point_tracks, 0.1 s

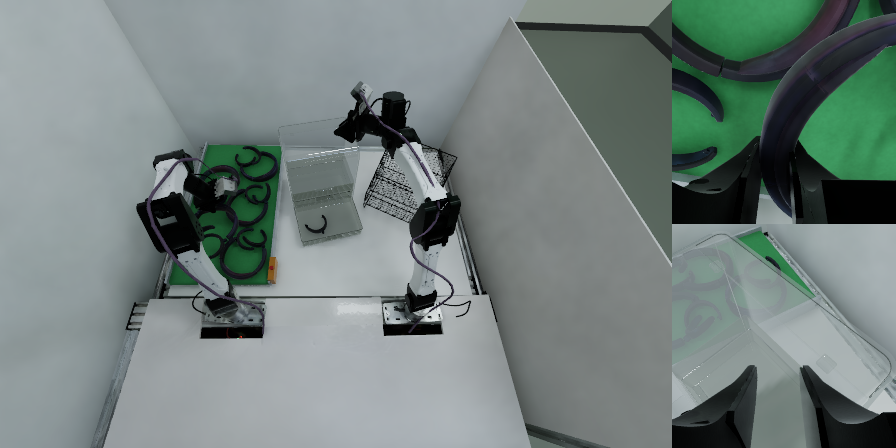R 12 -313 859, -88 -32 35, 46 -76 46, 28. L -448 -60 969, 30 38 88, 25 86 -45, 15. Camera 964, 4 -47 -88
0: (373.9, 135.4, 0.816)
1: (336.3, 132.4, 0.848)
2: (343.1, 123.6, 0.870)
10: (188.6, 191.9, 0.864)
11: (214.5, 211.6, 0.961)
12: (214.2, 203.8, 0.977)

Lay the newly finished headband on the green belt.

0: (374.1, 135.2, 0.814)
1: (336.4, 132.1, 0.846)
2: (343.1, 123.4, 0.867)
10: (182.8, 195.1, 0.903)
11: (206.9, 213.9, 1.001)
12: (207.9, 209.4, 1.010)
